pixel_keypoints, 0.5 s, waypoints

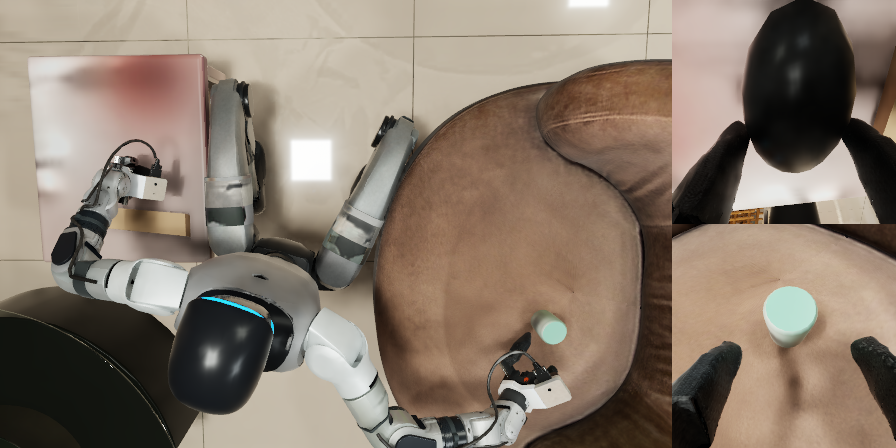R 379 246 1053, 58 -58 58, 58 79 21, 73. L -447 -102 1229, -12 -16 98, -22 97 13, 57. Camera 1546, -4 13 -99

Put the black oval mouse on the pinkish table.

R683733504699642514712708518 L287437516299443513302419517
